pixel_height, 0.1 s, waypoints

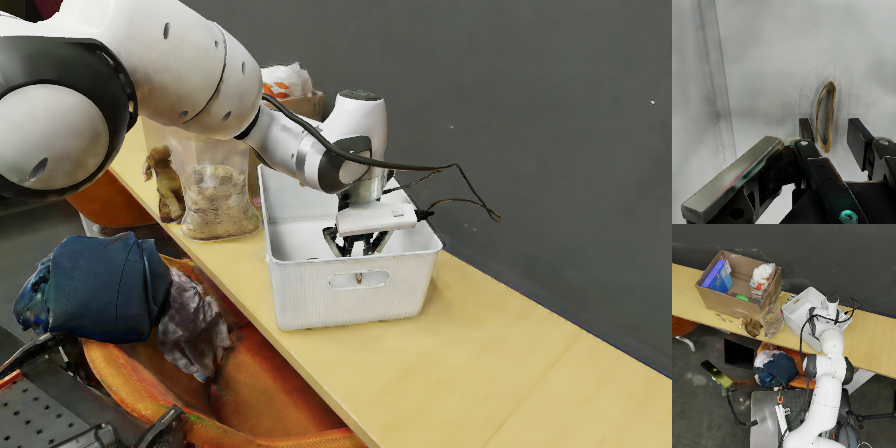R 67 514 667, 6 100 6, -98 7 -19, 32. Camera 549, 2 54 84, 100 -5 0

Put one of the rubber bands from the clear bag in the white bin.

R357260040500500499499
